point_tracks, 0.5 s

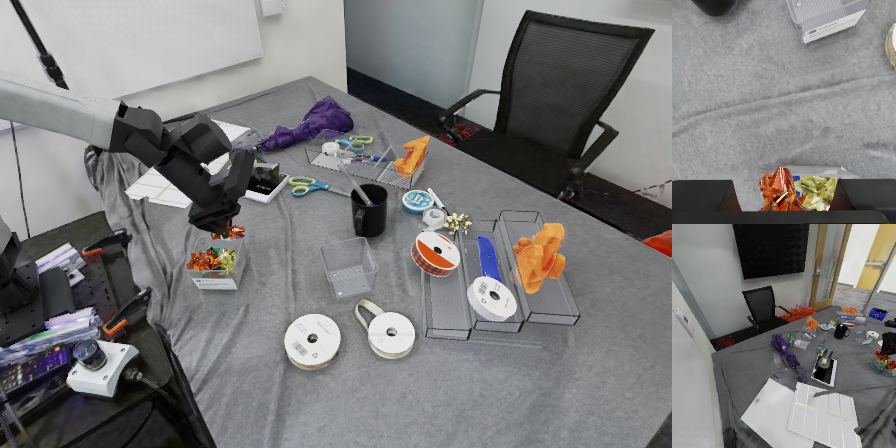R -226 11 762, 47 57 67, -5 78 -63, 21. Camera 623, -6 -74 -67
0: (180.2, 192.0, 0.682)
1: (226.7, 221.5, 0.775)
2: (221.9, 237.6, 0.749)

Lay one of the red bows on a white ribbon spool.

0: (159.6, 159.4, 0.617)
1: (218.6, 195.5, 0.700)
2: (211.3, 210.8, 0.680)
